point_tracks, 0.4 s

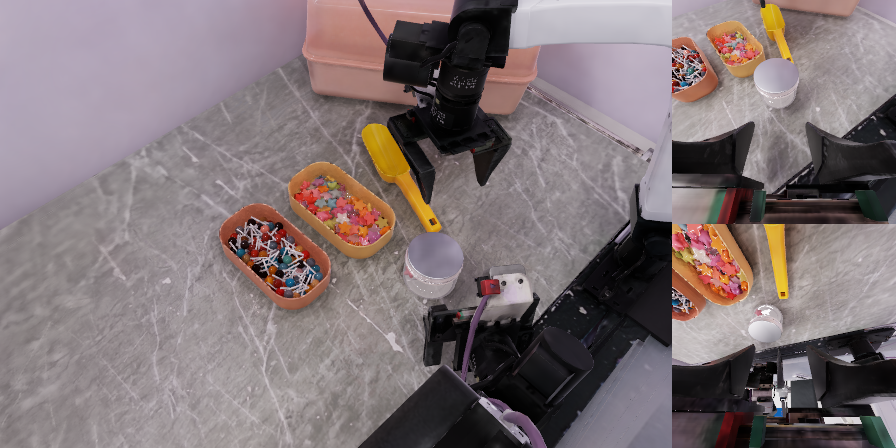R 165 -59 773, -1 59 81, 92 -30 23, 85. L 169 125 750, -16 -59 79, 99 -12 12, 85. Camera 742, 0 -58 -81
0: (470.2, 120.1, 0.676)
1: (419.3, 193.5, 0.761)
2: (484.3, 172.3, 0.786)
10: (493.4, 386.9, 0.654)
11: (495.4, 309.8, 0.756)
12: (422.0, 320.4, 0.743)

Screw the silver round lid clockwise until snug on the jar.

0: (468.7, 121.2, 0.678)
1: (418.1, 194.2, 0.763)
2: (483.4, 173.4, 0.787)
10: (495.0, 385.5, 0.652)
11: (494.0, 305.7, 0.752)
12: (420.7, 319.8, 0.739)
